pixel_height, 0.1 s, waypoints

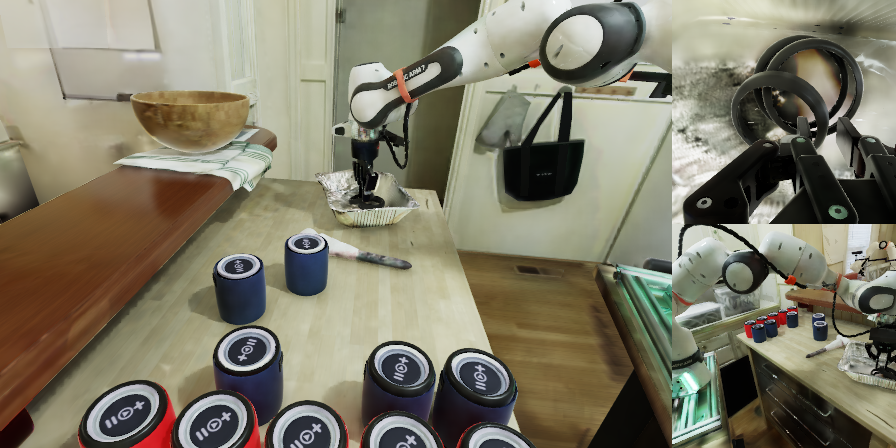R 96 395 961, 7 100 1, 30 -1 -96, 23. Camera 440, 2 45 89, 100 -4 0

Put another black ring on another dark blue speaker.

R364196045500503500477
